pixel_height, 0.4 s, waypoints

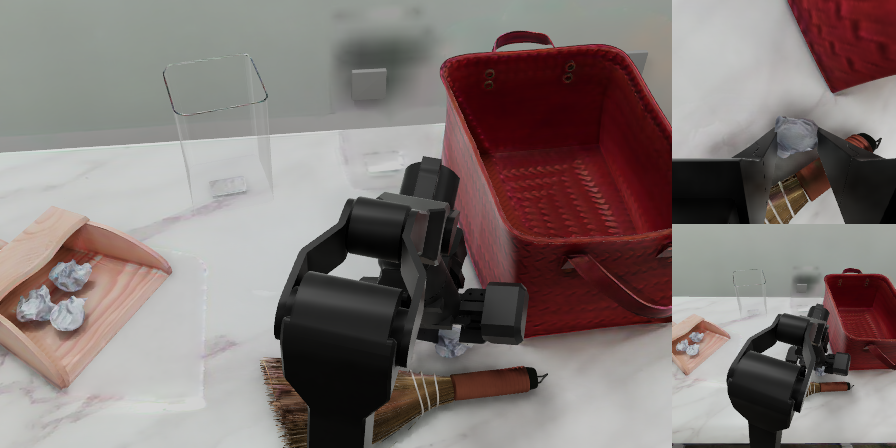R 131 729 615, 34 91 23, 92 -26 -31, 29. Camera 762, 0 67 74, 100 0 0

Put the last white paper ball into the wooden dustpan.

R444316072500500500494
